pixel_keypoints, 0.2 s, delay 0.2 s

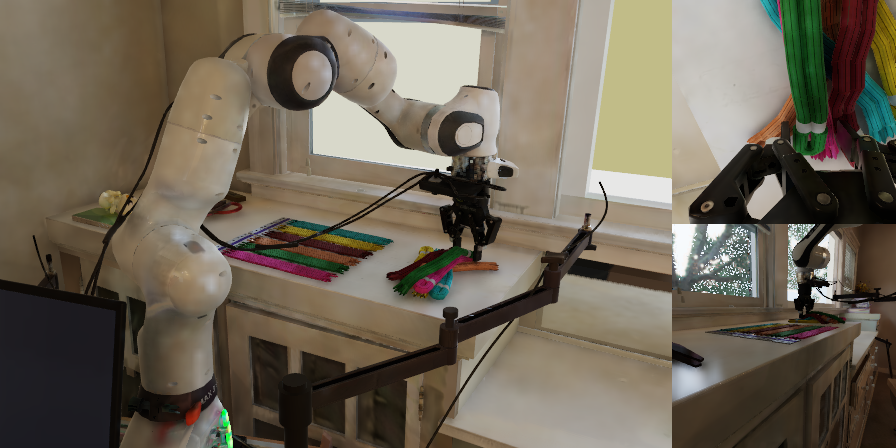R 277 62 1357, 0 95 31, -69 -23 68, 49. Camera 513, 1 -95 -32

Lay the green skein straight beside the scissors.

R635461501646549500617535503
